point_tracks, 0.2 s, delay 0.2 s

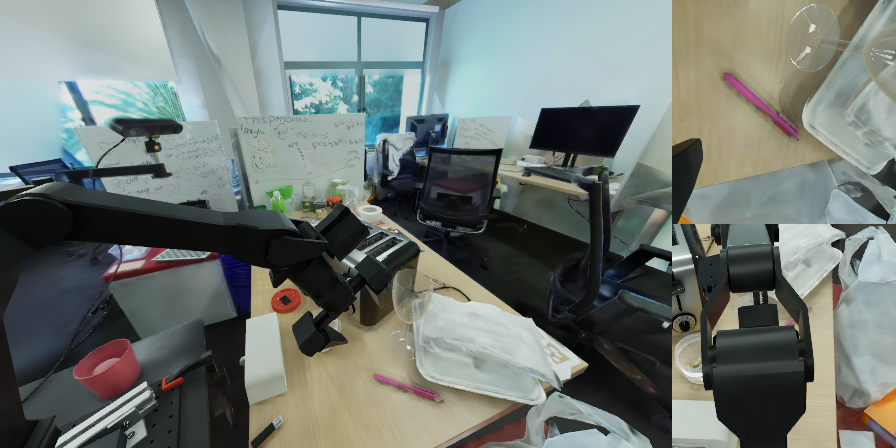R 47 180 409, 52 68 51, 74 -66 12, 86. Camera 523, -4 -90 -44
0: (326.2, 286.8, 0.347)
1: (340.5, 342.0, 0.403)
2: (382.0, 301.1, 0.415)

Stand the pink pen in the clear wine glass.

0: (343.2, 307.2, 0.372)
1: (356.6, 367.9, 0.406)
2: (384.3, 318.0, 0.454)
